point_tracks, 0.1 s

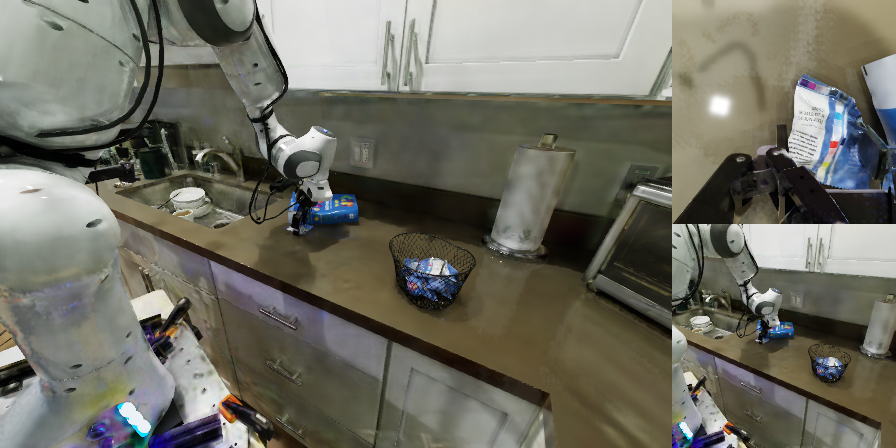R -125 15 939, -27 76 59, 28 -52 81, 55. Camera 448, 1 -89 -45
0: (306.9, 199.7, 0.869)
1: (295.2, 234.4, 0.909)
2: (303.6, 222.7, 0.969)

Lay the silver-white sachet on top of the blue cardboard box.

0: (306.9, 199.7, 0.870)
1: (297.3, 231.0, 0.926)
2: (301.3, 225.6, 0.954)
